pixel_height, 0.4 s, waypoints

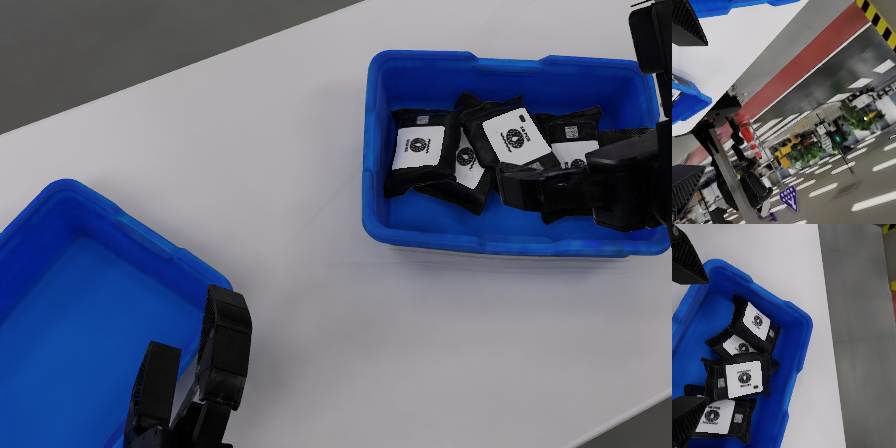R 185 603 349, -29 77 56, 93 9 36, 94. L -105 563 200, 3 18 98, 55 -83 13, 99. Camera 810, 0 90 43, 100 0 0

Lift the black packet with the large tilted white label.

R544161184477525487492 L233293235498511472499
